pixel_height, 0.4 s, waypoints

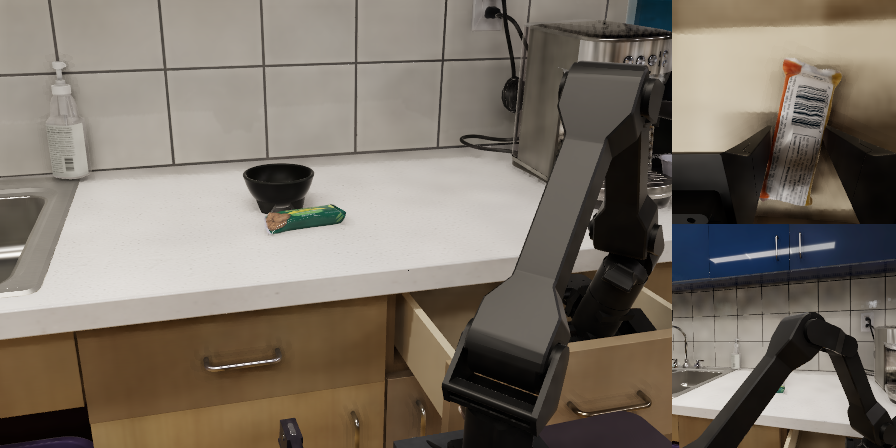R 337 527 837, -15 94 31, 96 7 25, 43. Camera 572, 0 35 94, 100 0 0

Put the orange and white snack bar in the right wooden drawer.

R571368040500501500514
